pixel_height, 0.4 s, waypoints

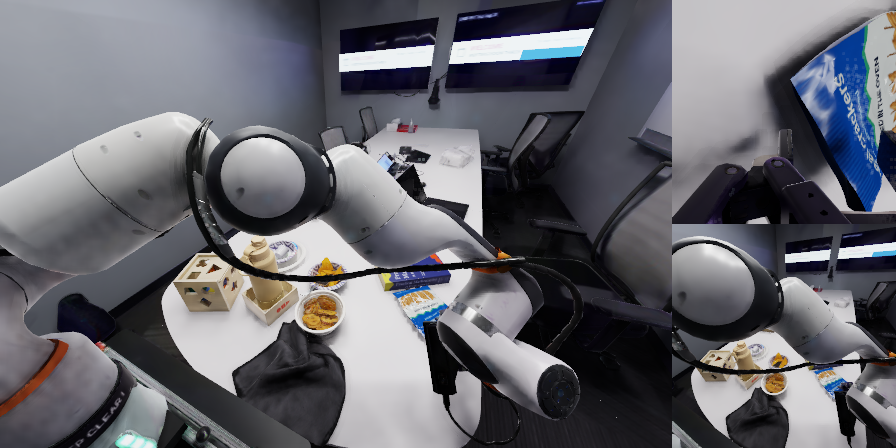R 260 596 390, -5 69 72, -4 -72 69, 53. Camera 641, -3 52 85, 100 5 0

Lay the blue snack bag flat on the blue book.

R432317038499500499501
